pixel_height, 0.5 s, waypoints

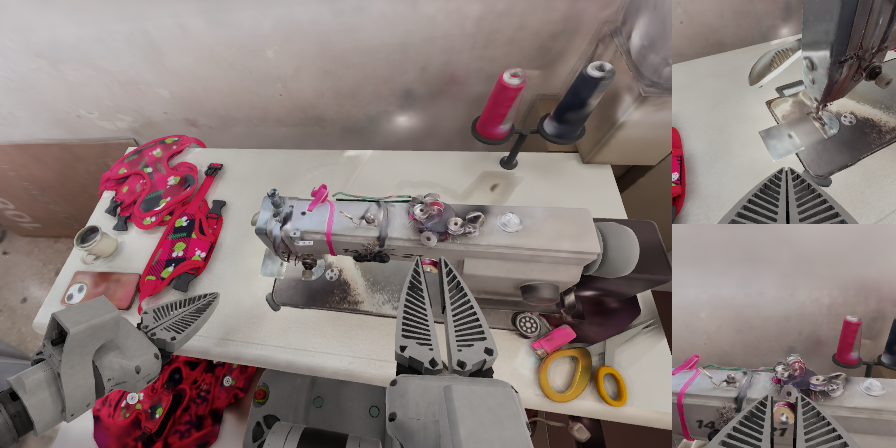R 58 336 110, 5 32 94, 100 0 -5, 18. L -277 483 125, 42 67 62, 83 0 -56, 0. Camera 594, -12 88 46, 99 14 0

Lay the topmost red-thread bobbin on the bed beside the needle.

R402313118459483499495 L212301111500500500500
